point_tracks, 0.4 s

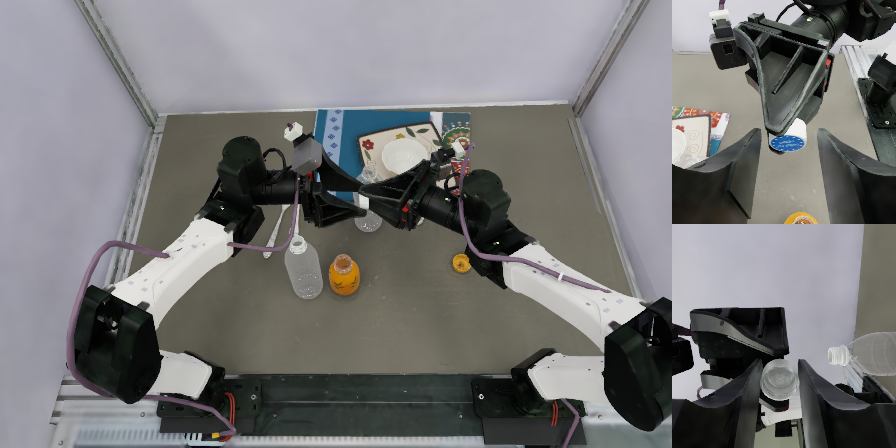R 58 -51 798, -84 -42 34, 8 54 84, 29. L 37 -44 784, 100 -2 -4, 0 86 -52, 47. Camera 959, -5 -50 -86
0: (433.8, 223.5, 0.758)
1: (369.5, 185.6, 0.778)
2: (370.0, 202.6, 0.819)
10: (287.2, 199.4, 0.789)
11: (358.6, 214.3, 0.767)
12: (357.7, 181.5, 0.801)

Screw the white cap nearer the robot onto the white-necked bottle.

0: (433.8, 223.5, 0.758)
1: (369.6, 186.7, 0.780)
2: (369.9, 201.6, 0.817)
10: (287.1, 199.2, 0.789)
11: (358.4, 206.5, 0.775)
12: (357.8, 187.8, 0.794)
